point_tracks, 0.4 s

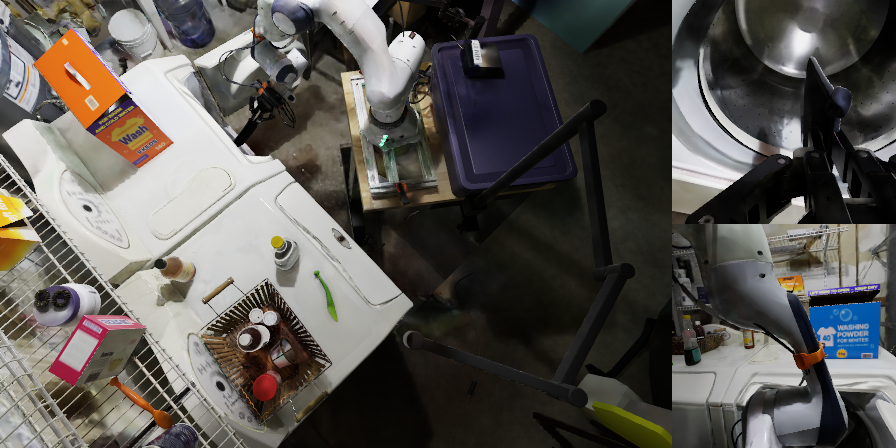R -354 -437 1523, -65 63 43, -73 -68 -10, 8. Camera 1192, 0 -25 -97
0: (268.7, 99.3, 1.472)
1: (255.2, 123.6, 1.524)
2: (250.2, 118.9, 1.521)

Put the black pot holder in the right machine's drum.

0: (254.8, 112.7, 1.503)
1: (241.1, 135.4, 1.554)
2: (237.6, 132.1, 1.552)
